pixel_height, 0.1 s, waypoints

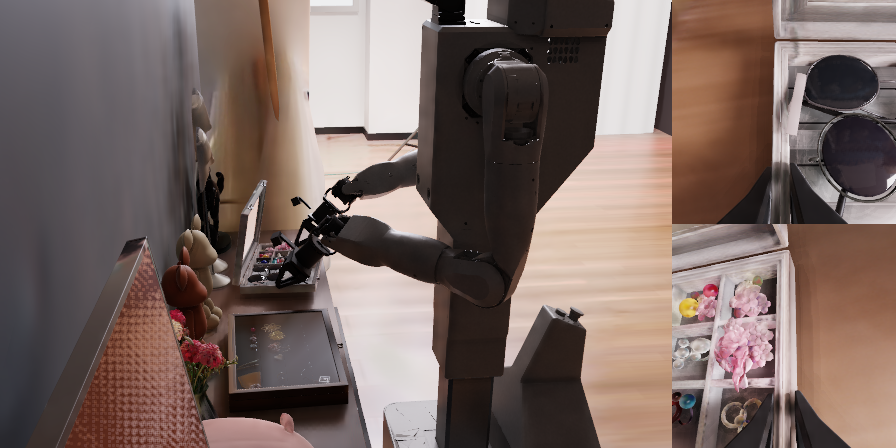R -114 863 2200, -68 71 -16, 7 28 96, 14. L -148 855 1886, -69 72 4, 7 1 100, 11. Camera 900, 0 34 94, 100 0 0

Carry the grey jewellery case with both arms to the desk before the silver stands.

R296242039500498503486 L279284043501499502489
